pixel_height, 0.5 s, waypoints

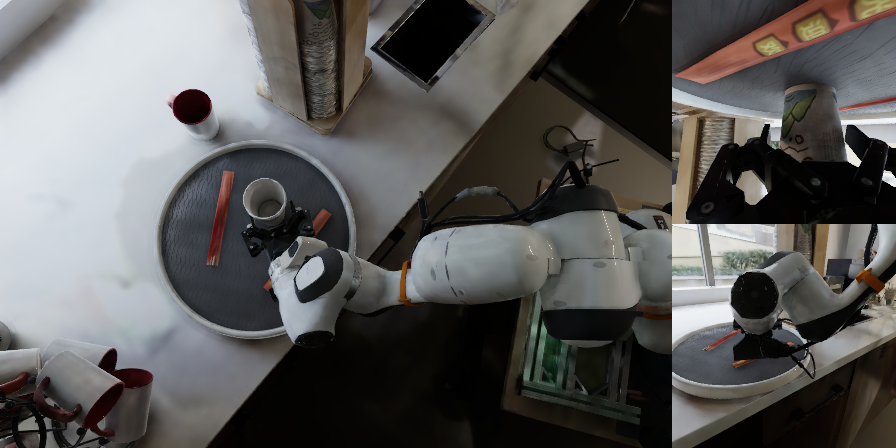R -138 1059 293, -29 48 83, -94 0 -34, 83. Camera 1131, 0 97 24, 100 0 0

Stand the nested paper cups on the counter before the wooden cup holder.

R267209068502497501494
